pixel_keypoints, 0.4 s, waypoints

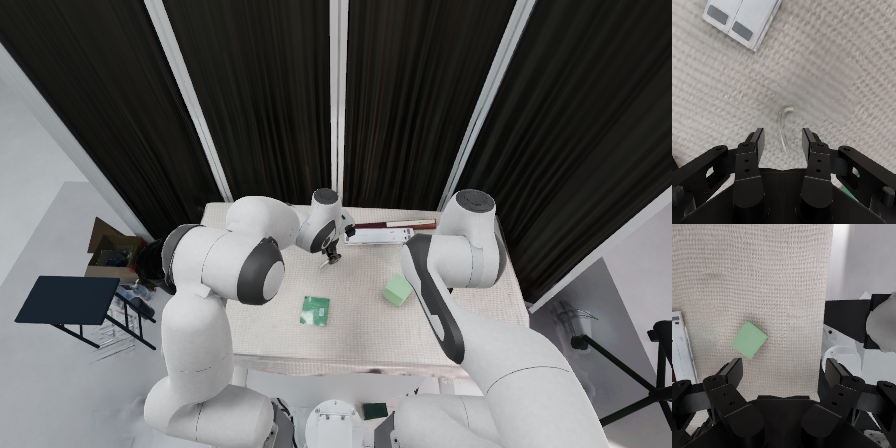R 254 147 915, 0 58 81, -3 81 -58, 85. L -28 110 1243, 0 57 82, 53 70 -48, 40. Camera 1145, 1 -57 -82

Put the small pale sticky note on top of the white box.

L492526526496560526488546521
